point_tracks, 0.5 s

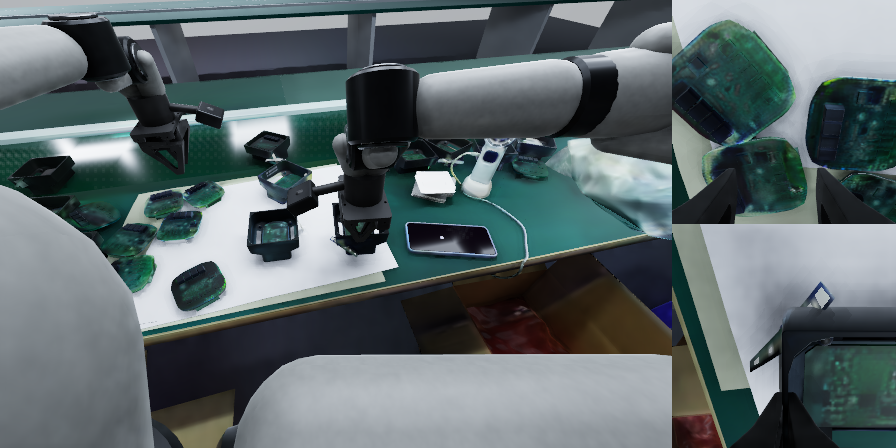R 41 20 457, 2 70 71, -8 -71 70, 2. L -308 -119 537, 1 70 71, 18 70 -69, 34. Base. Camera 418, -1 -70 -72
0: (364.2, 177.3, 0.372)
1: (361.0, 240.8, 0.450)
2: (359.1, 231.1, 0.465)
10: (149.7, 102.1, 0.451)
11: (177.1, 171.7, 0.518)
12: (182.8, 156.8, 0.555)
base: (0.000, 0.000, 0.000)

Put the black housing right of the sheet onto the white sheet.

0: (360.4, 197.1, 0.378)
1: (358.0, 256.6, 0.455)
2: (356.4, 247.5, 0.470)
10: (149.8, 102.0, 0.451)
11: (177.1, 171.8, 0.518)
12: (182.9, 156.7, 0.556)
